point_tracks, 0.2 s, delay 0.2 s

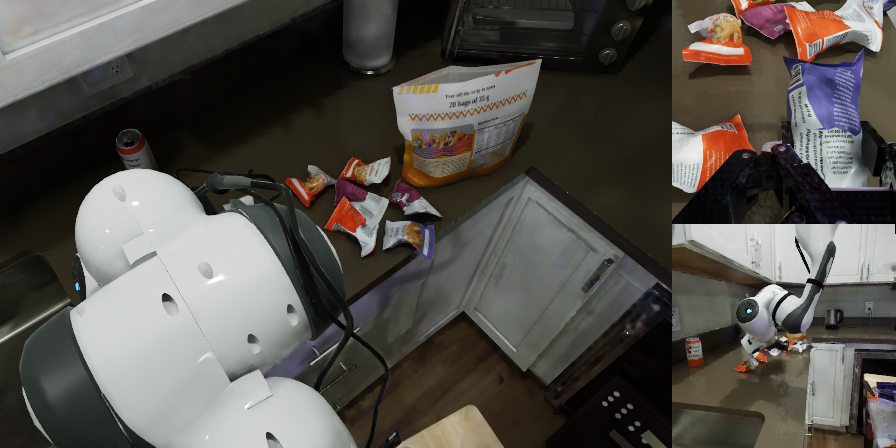R -123 45 990, 68 -10 73, 57 70 -43, 50. Camera 911, 0 -56 -83
0: (214.7, 258.0, 0.903)
1: (259.7, 235.0, 1.006)
2: (279.4, 262.2, 0.975)

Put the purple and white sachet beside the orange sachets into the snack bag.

0: (212.5, 256.5, 0.881)
1: (264.4, 243.4, 0.976)
2: (272.9, 255.1, 0.963)
